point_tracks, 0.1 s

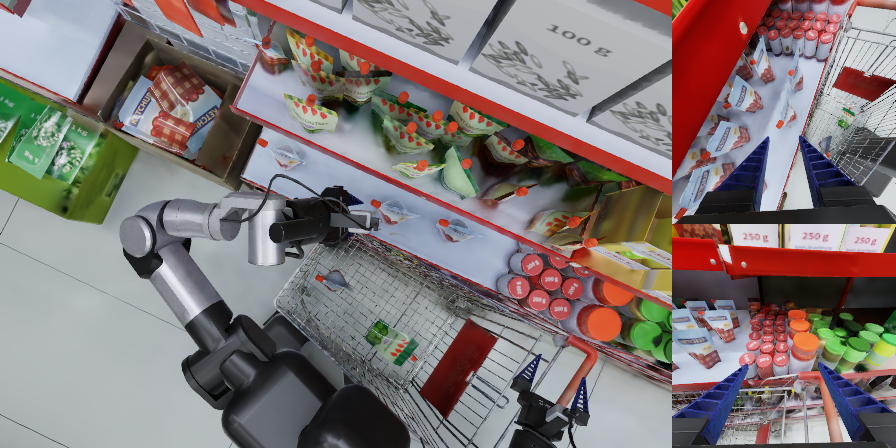R 489 316 1268, 46 -83 32, 88 47 -6, 103. L 50 -21 1239, 65 -9 76, -3 99 14, 45. Camera 1534, 0 -7 -100
0: (541.8, 421.2, 1.229)
1: (535.5, 355.8, 1.272)
2: (586.9, 383.3, 1.264)
10: (322.0, 218.7, 1.149)
11: (359.3, 229.2, 1.244)
12: (360.3, 198.9, 1.235)

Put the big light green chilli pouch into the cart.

10: (305.6, 212.1, 1.098)
11: (350.8, 218.6, 1.186)
12: (347.6, 187.1, 1.177)
